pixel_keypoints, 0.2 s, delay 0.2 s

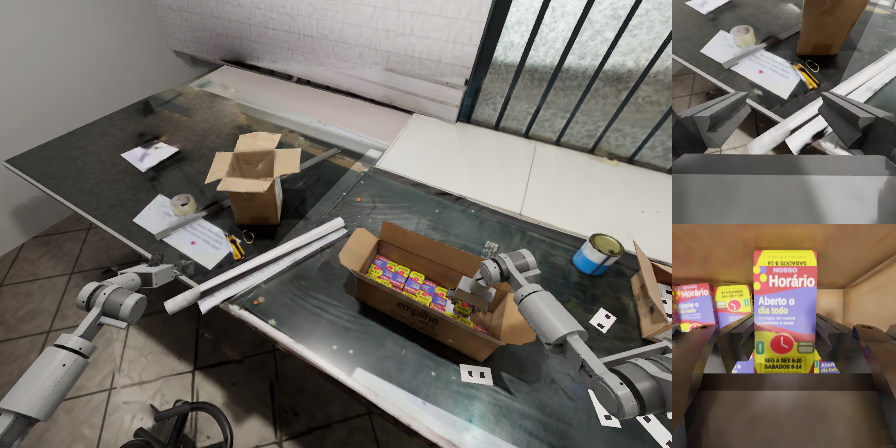R 419 266 1048, 17 45 88, 86 37 -36, 50. L -484 123 979, 0 -6 100, 100 0 0, 74. Base. Camera 1007, 0 -69 -73

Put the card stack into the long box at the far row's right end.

R633611509617618506636630510 L321572500358560500328560500 B500500500
